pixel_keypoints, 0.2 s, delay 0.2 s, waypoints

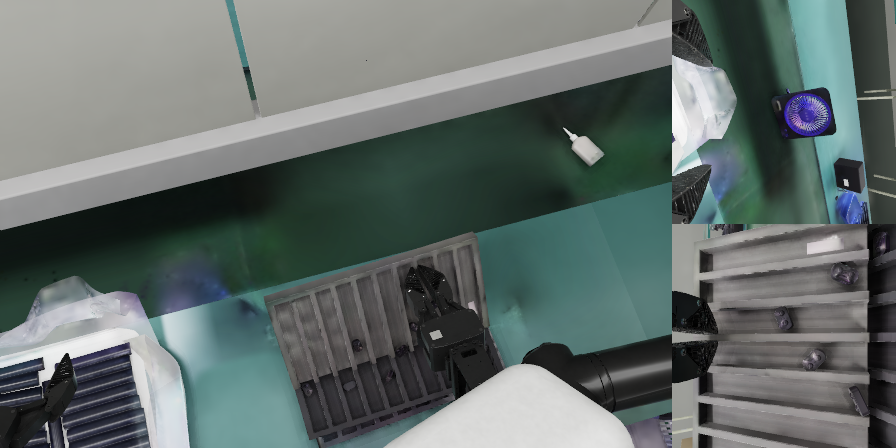R 124 74 984, -26 -61 75, -95 29 -9, 4. L -412 169 885, 7 -61 79, 100 9 -3, 92. Camera 1128, 0 -30 -95

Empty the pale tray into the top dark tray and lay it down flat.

R612665499587574497575580498
